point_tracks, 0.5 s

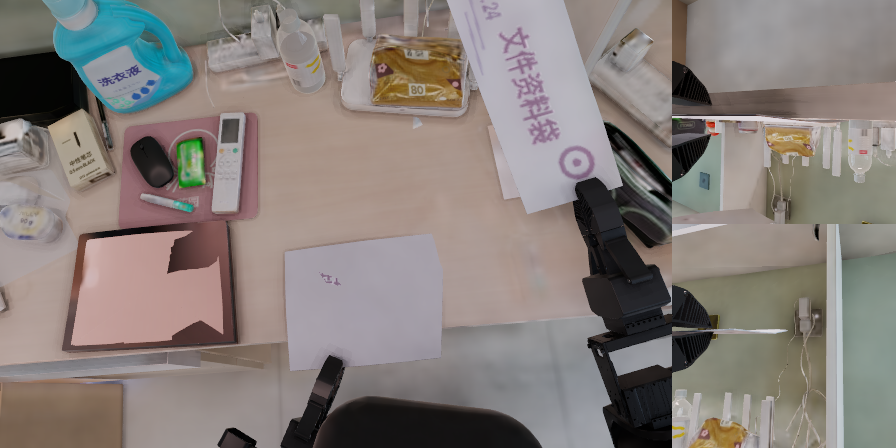R 291 -37 617, -28 -95 11, 8 10 99, 2. L -1 228 857, 38 -90 23, -14 -30 -94, 24. Camera 882, -13 -29 -95
0: (624.0, 292.0, 0.603)
1: (591.9, 190.1, 0.606)
2: (584.6, 193.0, 0.628)
10: (305.8, 439.8, 0.830)
11: (333.1, 365.2, 0.836)
12: (337.0, 366.5, 0.878)

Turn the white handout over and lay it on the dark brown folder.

0: (624.1, 292.0, 0.603)
1: (591.7, 190.1, 0.607)
2: (585.0, 192.9, 0.627)
10: (306.2, 438.0, 0.825)
11: (334.8, 363.3, 0.842)
12: (336.5, 363.9, 0.861)
